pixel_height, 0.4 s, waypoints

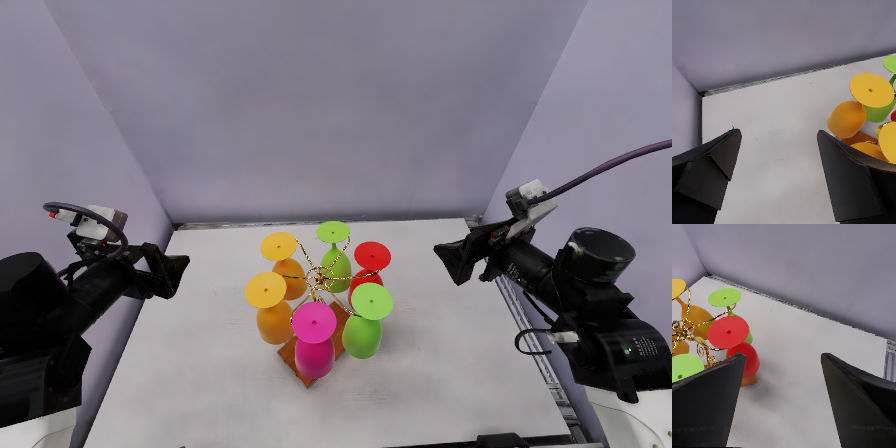R 214 398 347, -48 13 87, 87 0 49, 78. L -302 416 328, 22 16 96, 97 1 -23, 78. Camera 831, 0 72 69, 100 0 0

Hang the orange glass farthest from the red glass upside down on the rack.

R494242414497522498501 L161254415500500500501
